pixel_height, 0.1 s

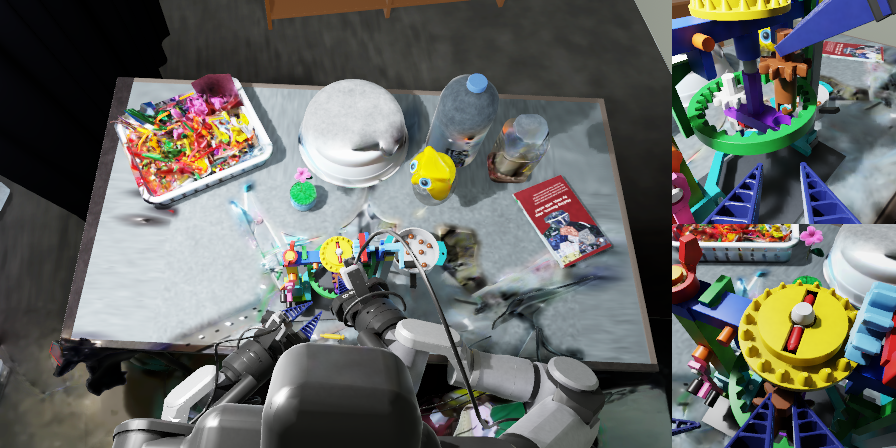R 37 1081 351, -40 56 72, 87 -1 49, 14. L -26 1143 296, 68 23 70, 72 0 -70, 29. Camera 1326, 2 91 40, 100 -2 0

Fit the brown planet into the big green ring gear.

R343278240500500500486 L314310184500500500501
